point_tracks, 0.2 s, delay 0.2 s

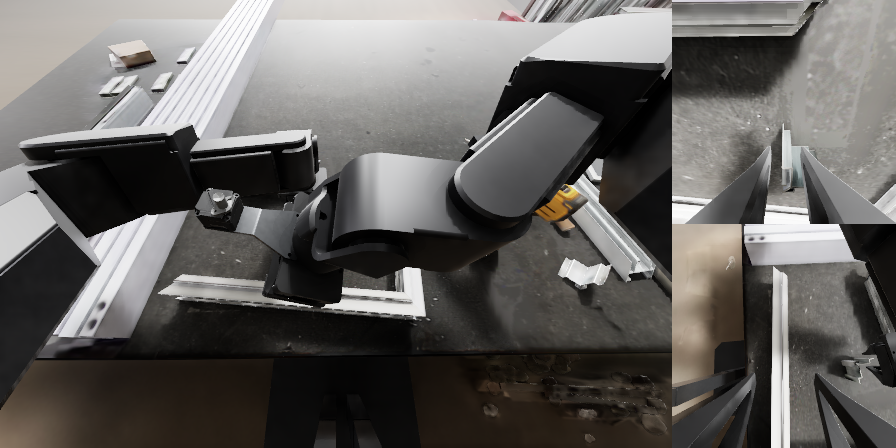R -68 52 278, -57 35 75, 10 -87 48, 58. L -70 -45 517, -1 51 86, 100 -7 5, 29. Base. Camera 481, 0 -50 -87
0: (336.2, 234.9, 0.188)
1: (277.0, 294.6, 0.259)
2: (289.8, 236.9, 0.297)
10: (300.4, 169.5, 0.414)
11: (317.2, 204.8, 0.518)
12: (297.0, 206.2, 0.516)
base: (0.000, 0.000, 0.000)

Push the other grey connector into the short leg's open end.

0: (276.7, 268.8, 0.229)
1: (236.5, 317.1, 0.294)
2: (251.6, 262.3, 0.335)
10: (300.8, 171.1, 0.416)
11: (318.0, 205.9, 0.521)
12: (297.4, 207.3, 0.518)
